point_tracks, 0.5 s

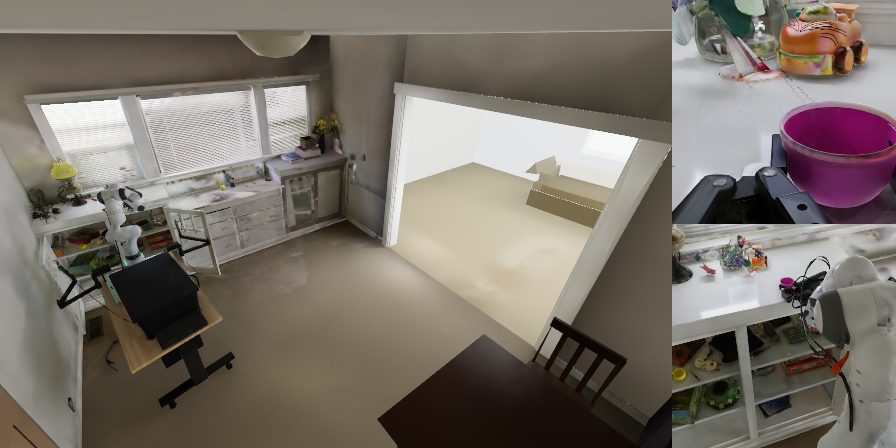R -2145 -231 3180, -79 -24 57, 61 -41 68, 54. Camera 1842, 0 -86 -51
0: (131.9, 203.9, 3.112)
1: (123.2, 202.8, 3.155)
2: (130.9, 200.2, 3.205)

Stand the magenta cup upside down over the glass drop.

0: (132.4, 199.6, 3.086)
1: (126.6, 198.3, 3.151)
2: (128.8, 195.7, 3.160)
